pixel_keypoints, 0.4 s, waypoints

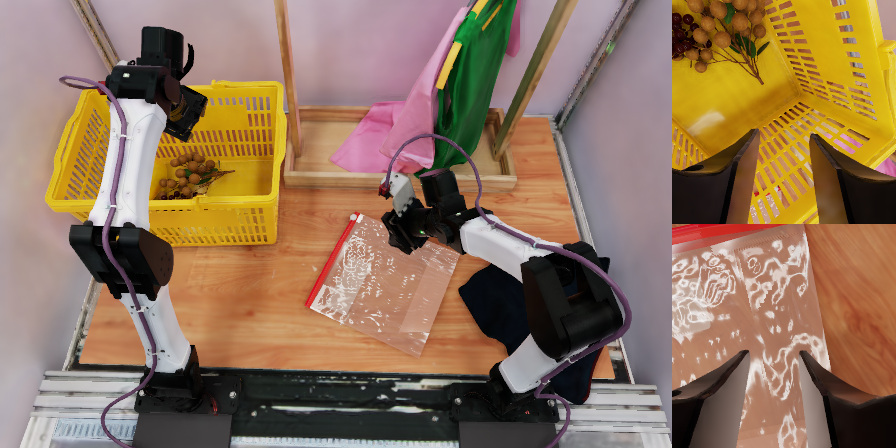R 134 23 1030, -55 0 84, 61 -69 40, 38. L -282 -199 915, -24 -7 97, 42 -91 4, 41. Camera 971, -1 -51 -86

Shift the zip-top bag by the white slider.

R600511495552523495565497493 L350331492359326491347364492
